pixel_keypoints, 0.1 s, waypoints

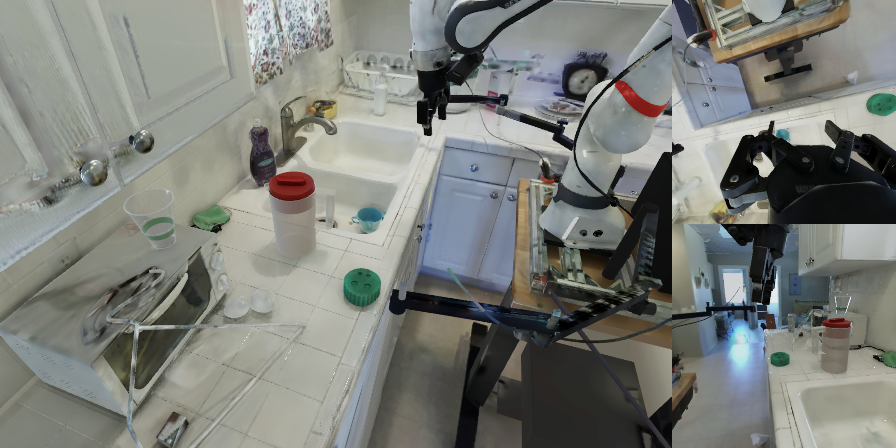R 270 -262 1069, 21 75 63, -56 62 -55, 88. Camera 780, 0 -78 -62

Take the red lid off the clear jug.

R590315481601364483582393482
